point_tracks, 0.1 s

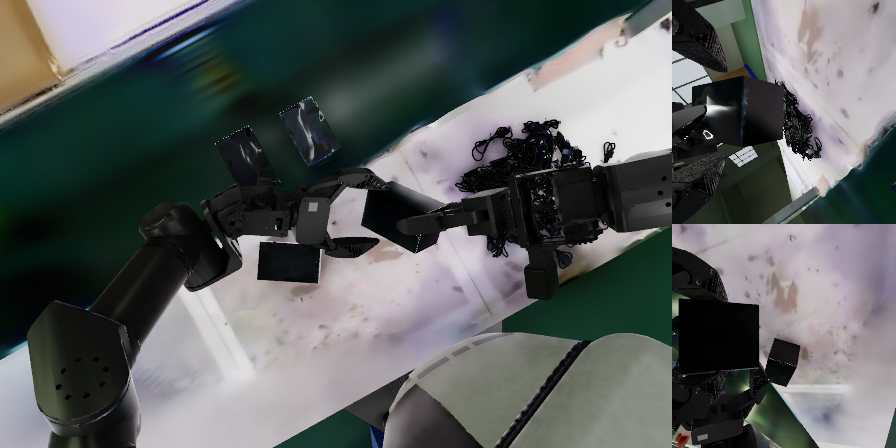R 125 -5 731, -71 10 70, -67 22 -71, 68. L 88 -15 729, 94 1 34, 16 -89 -43, 92. Camera 890, 0 -4 -100
0: (477.8, 212.4, 0.647)
1: (424.7, 215.4, 0.762)
2: (395.7, 226.6, 0.700)
10: (319.8, 213.8, 0.689)
11: (395.9, 183.7, 0.705)
12: (381.6, 244.2, 0.753)

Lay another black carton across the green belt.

0: (470.1, 212.2, 0.642)
1: (416.5, 215.7, 0.755)
2: (389.3, 226.1, 0.698)
10: (327.7, 214.2, 0.694)
11: (402.3, 187.3, 0.713)
12: (389.1, 241.5, 0.756)
